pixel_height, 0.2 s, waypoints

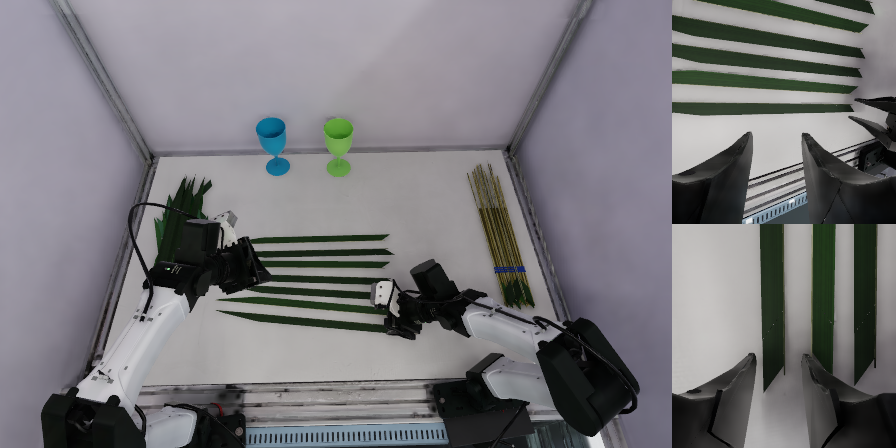R 123 949 338, -70 70 10, 11 -4 99, 35. L -172 806 386, 41 76 51, 86 -51 6, 36. Camera 985, -1 84 55, 100 1 0

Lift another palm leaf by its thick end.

R391326026496500497501
